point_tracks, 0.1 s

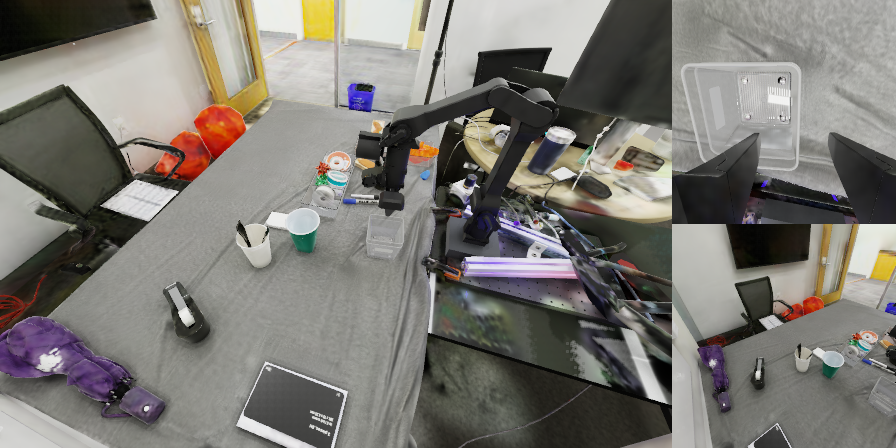R 152 -48 767, -2 76 65, 18 -64 75, 48. Camera 667, 0 -67 -74
0: (395.4, 170.4, 0.689)
1: (388.2, 214.6, 0.741)
2: (389.0, 200.8, 0.792)

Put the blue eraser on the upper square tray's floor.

0: (395.4, 170.3, 0.689)
1: (388.2, 214.4, 0.741)
2: (388.9, 200.7, 0.792)
